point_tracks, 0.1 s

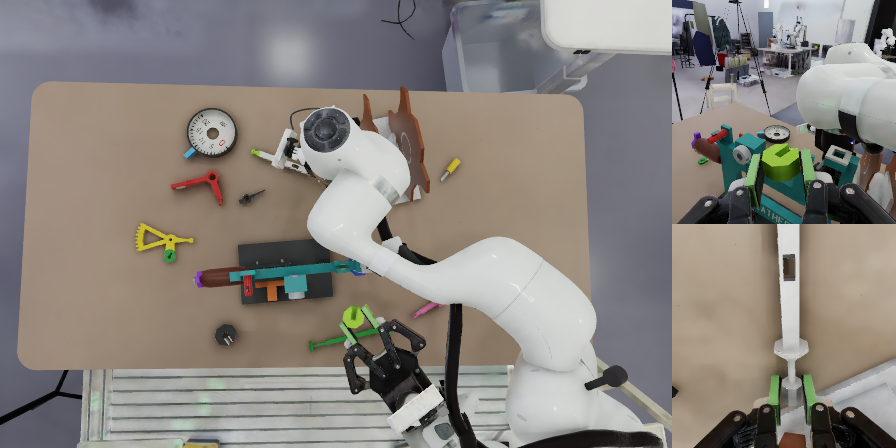R 9 -85 1014, 7 14 99, 34 -93 11, 17. L 31 148 737, -59 -80 10, 80 -59 -7, 31. Camera 1020, 6 -8 -99
0: (336.3, 169.3, 0.895)
1: (337.4, 191.9, 1.012)
2: (343.4, 175.6, 1.016)
10: (403.2, 385.7, 0.726)
11: (369.8, 310.8, 0.736)
12: (343.2, 329.9, 0.739)

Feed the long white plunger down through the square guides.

0: (336.8, 168.6, 0.889)
1: (339.3, 187.5, 1.006)
2: (342.5, 178.7, 1.008)
10: (401.3, 386.1, 0.729)
11: (361.6, 316.4, 0.740)
12: (350.8, 323.8, 0.741)
